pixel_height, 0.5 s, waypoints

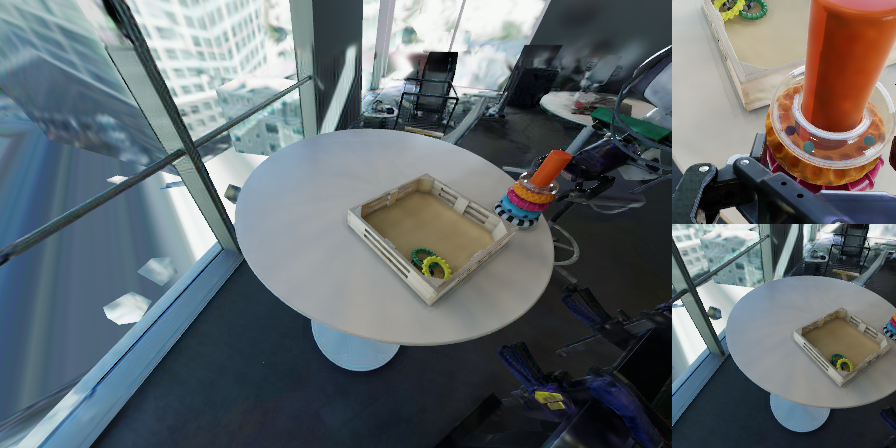R 527 354 472, -82 55 -16, -18 1 98, 88. Camera 449, 1 72 70, 100 -1 0

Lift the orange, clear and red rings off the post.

R535191093501502496500
